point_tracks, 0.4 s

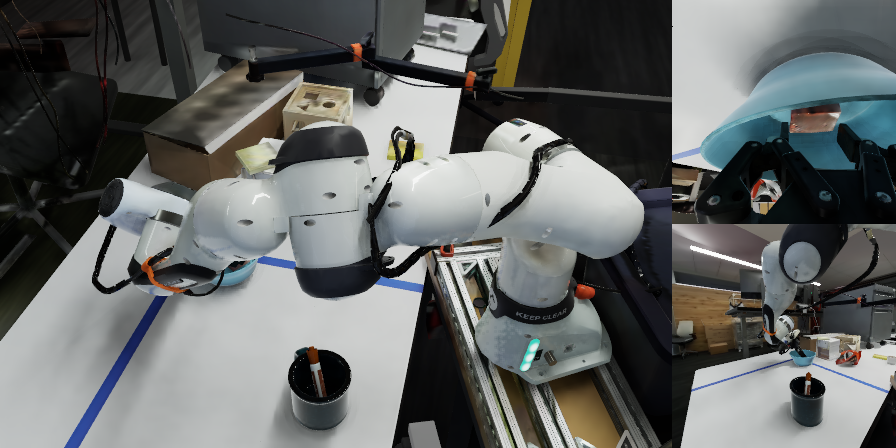R -215 59 1375, 47 30 83, -67 -50 55, 56. Camera 987, 0 -75 -66
0: (196.8, 235.9, 1.275)
1: (244.3, 261.8, 1.354)
2: (223.2, 242.8, 1.396)

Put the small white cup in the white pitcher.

0: (190.5, 222.2, 1.245)
1: (239.3, 250.0, 1.323)
2: (217.2, 231.5, 1.366)
